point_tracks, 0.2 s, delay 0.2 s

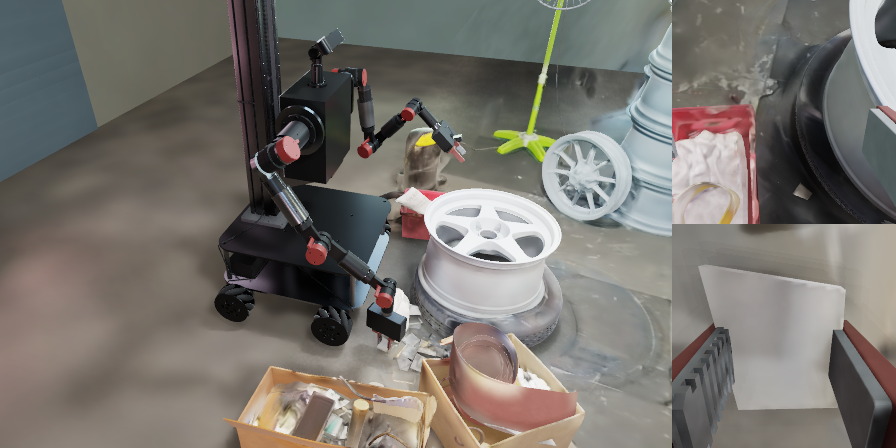R 180 445 1886, 0 82 58, 82 33 -47, 33. L 529 -290 2131, 69 69 20, -29 53 -80, 70. Base. Camera 1467, 0 -83 -56
0: (386.3, 320.8, 1.816)
1: (378.3, 340.4, 1.898)
2: (390.7, 346.7, 1.873)
10: (443.2, 134.5, 2.107)
11: (460.8, 159.8, 2.095)
12: (462.8, 150.8, 2.167)
base: (0.000, 0.000, 0.000)

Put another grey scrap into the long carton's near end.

0: (377.9, 329.8, 1.737)
1: (370.7, 346.8, 1.826)
2: (378.7, 354.4, 1.803)
10: (443.2, 134.5, 2.107)
11: (460.8, 159.7, 2.095)
12: (462.8, 150.8, 2.167)
